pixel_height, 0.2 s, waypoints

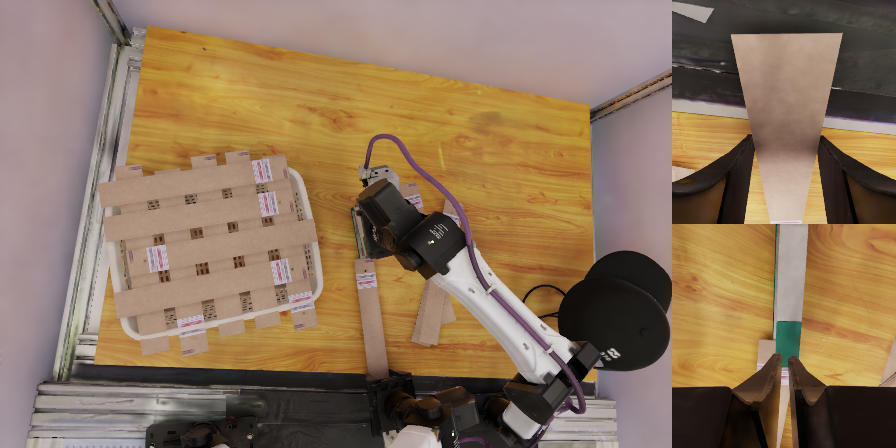R 217 742 71, -6 97 25, 97 0 24, 5. L 248 803 -210, -2 100 -8, -99 -3 -11, 43. Camera 827, 19 97 14, 98 -19 0

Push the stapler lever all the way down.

R372241085500500500499 L382379026501499498457
